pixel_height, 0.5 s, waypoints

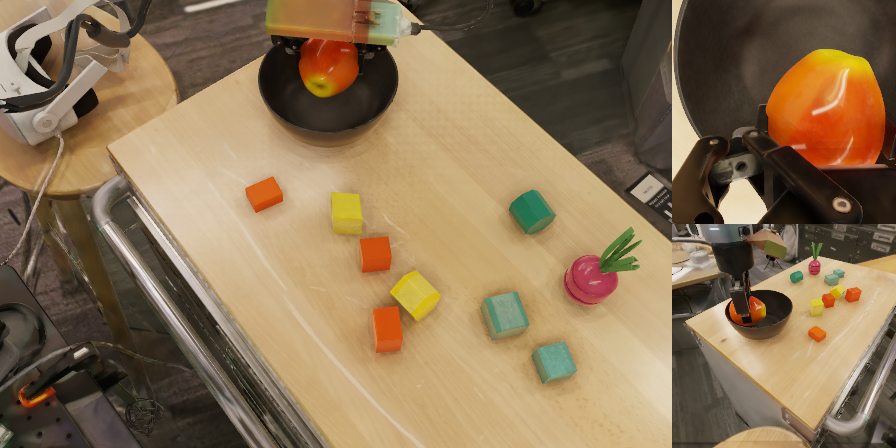R -7 675 593, 0 100 -2, -100 0 7, 72. Camera 726, 0 88 48, 100 0 0

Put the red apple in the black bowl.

R332071039503499500516
